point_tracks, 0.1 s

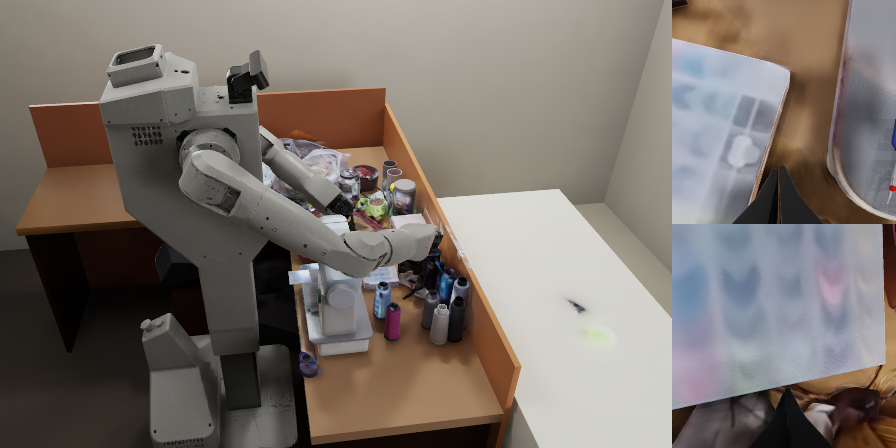R 227 163 2076, -35 56 75, 1 -80 60, 0. L 76 154 2080, 25 96 -13, -93 20 -30, 1. Camera 1334, 0 -83 -56
0: (416.5, 252.8, 1.985)
1: (401.2, 273.1, 2.070)
2: (400.8, 268.3, 2.082)
10: (349.2, 234.9, 2.095)
11: (355.0, 268.7, 2.076)
12: (360.6, 267.3, 2.083)

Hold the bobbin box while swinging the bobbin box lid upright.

0: (416.5, 252.8, 1.985)
1: (401.2, 273.1, 2.070)
2: (400.8, 268.2, 2.082)
10: (349.8, 236.8, 2.098)
11: (355.5, 270.6, 2.080)
12: (360.8, 269.3, 2.086)
